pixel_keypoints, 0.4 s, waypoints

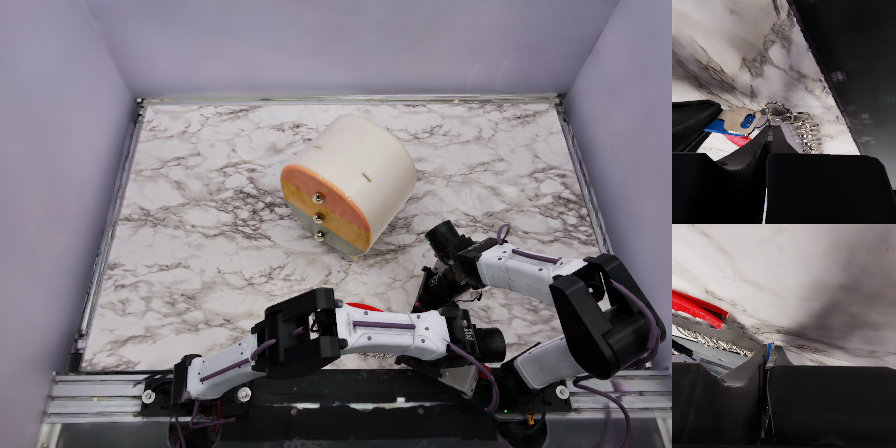R 151 202 972, -44 52 73, 83 55 11, 4. L 122 240 944, -11 30 95, -44 84 -31, 3. Camera 965, 0 -49 -87

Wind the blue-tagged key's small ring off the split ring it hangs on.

R608611503570644502576651502 L574670494559688493562676492
